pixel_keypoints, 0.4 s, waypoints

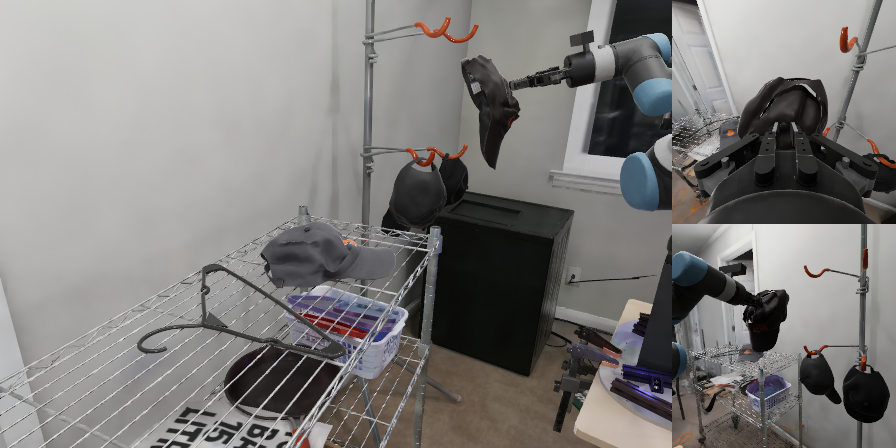R 434 -332 1088, -95 17 27, 20 -31 93, 19. Camera 406, 0 -94 -34

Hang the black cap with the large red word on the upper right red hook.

R737274499683294507682294492
